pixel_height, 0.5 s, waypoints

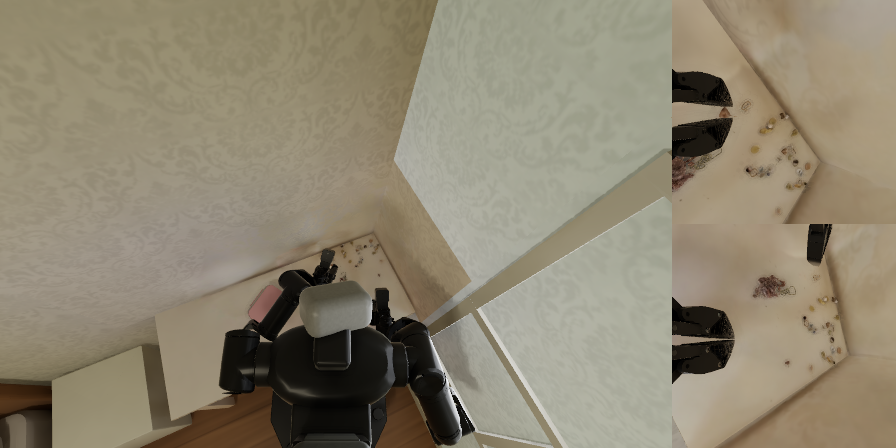R 189 1350 372, -3 79 61, 100 0 6, 0. L 13 1372 544, 23 74 63, 94 0 -34, 13. Camera 1430, 2 88 48, 100 -2 0

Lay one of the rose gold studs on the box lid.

L320271082500493500487
